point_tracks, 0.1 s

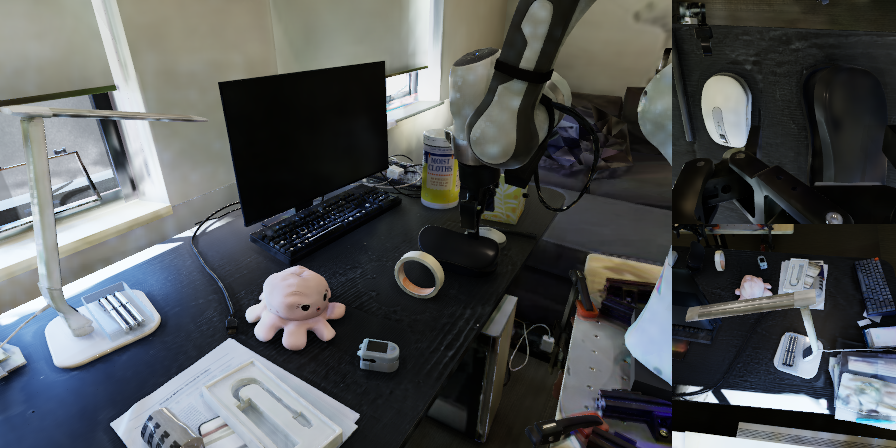R 299 1 847, 25 76 60, -54 62 -57, 87. Camera 496, -5 -90 -44
0: (479.4, 175.8, 0.775)
1: (490.4, 208.6, 0.877)
2: (472.7, 241.3, 0.816)

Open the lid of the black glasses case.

0: (477.6, 162.6, 0.813)
1: (477.7, 212.4, 0.888)
2: (467.9, 224.2, 0.838)
